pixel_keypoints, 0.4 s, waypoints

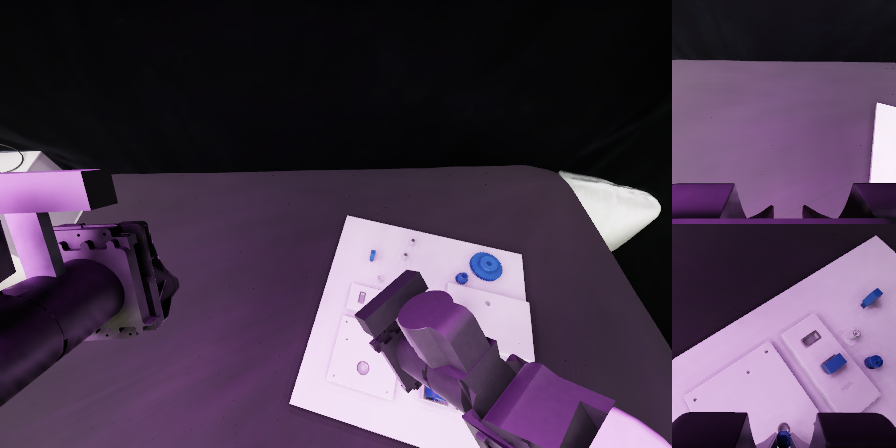R 91 206 457, -39 4 92, 77 -54 35, 10. L -205 74 328, -4 -26 96, 100 -4 3, 25. Camera 547, 0 -54 -84

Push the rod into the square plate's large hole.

R608742512551696514560684507 L237708500343593500308596501
